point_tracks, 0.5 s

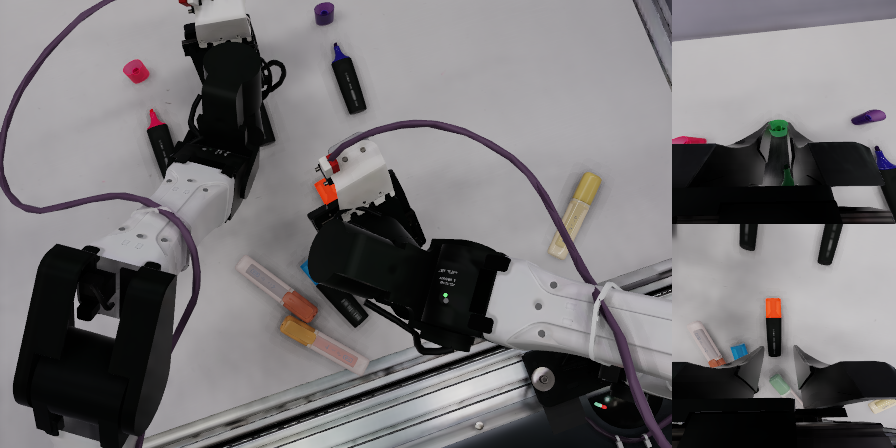R 30 2 689, -31 -46 83, 87 -49 5, 50. L -143 -245 752, -18 -86 47, 98 -19 3, 26. Camera 734, 0 -14 -99
0: (400.2, 278.9, 0.589)
1: (335.4, 239.9, 0.687)
2: (385.2, 211.8, 0.691)
10: (237.5, 109.1, 0.695)
11: (245.4, 37.0, 0.753)
12: (211.3, 43.3, 0.752)

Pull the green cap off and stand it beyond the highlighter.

0: (393.3, 276.1, 0.585)
1: (325.1, 233.1, 0.677)
2: (375.6, 204.9, 0.683)
10: (242.0, 109.7, 0.700)
11: (241.9, 37.9, 0.755)
12: (221.3, 41.9, 0.754)
